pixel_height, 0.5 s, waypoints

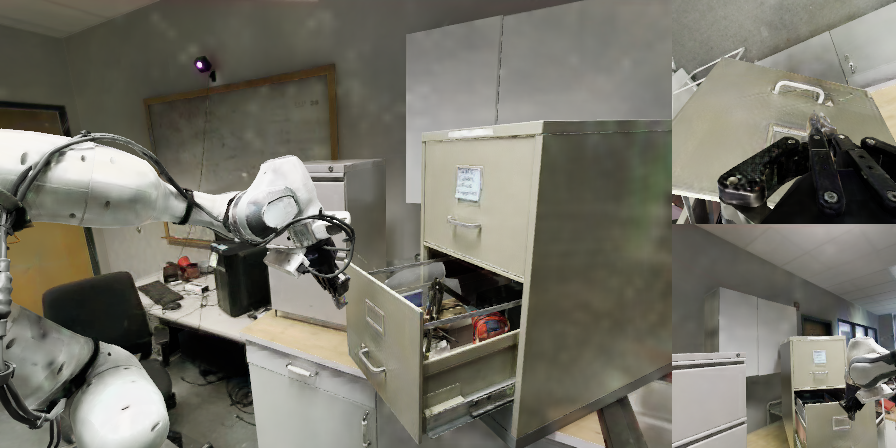R -4 337 693, 32 94 12, -56 8 82, 0. Camera 733, -1 22 98, 100 4 0

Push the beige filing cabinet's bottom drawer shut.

R360295397528520469500
